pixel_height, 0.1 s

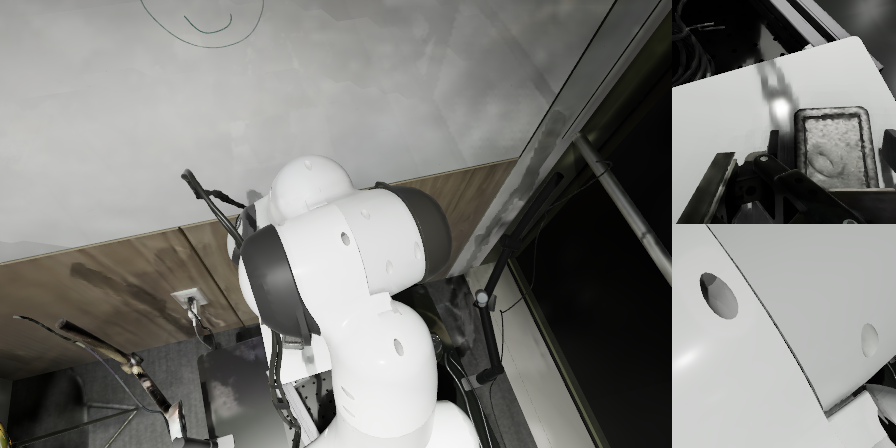R -101 982 254, -2 73 -68, -100 0 3, 76. Camera 1047, 0 87 50, 100 0 0

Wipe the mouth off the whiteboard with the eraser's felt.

R293337068501500500501
